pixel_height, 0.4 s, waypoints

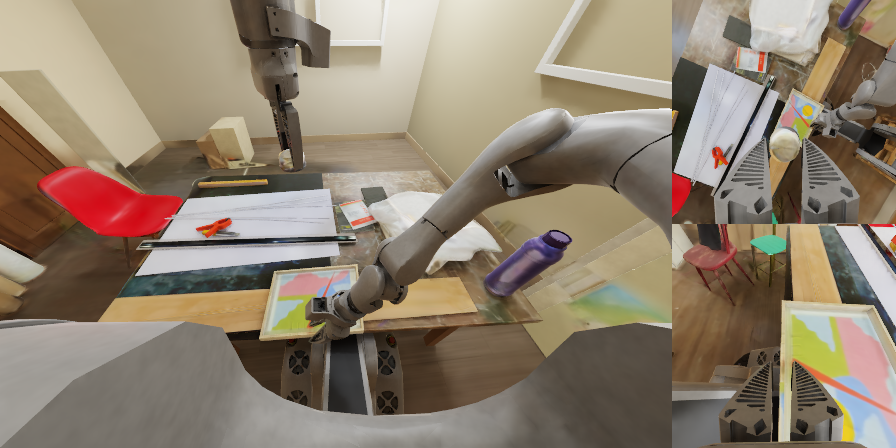R -71 666 186, -49 87 -3, -9 -2 100, 35. L -98 197 406, 0 100 0, 49 0 -87, 61. Base. Head 0 45. Camera 708, 0 71 70, 100 0 0

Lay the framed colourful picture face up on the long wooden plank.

R318324089499500500501 L292156511500500500459 B500500500 E500500
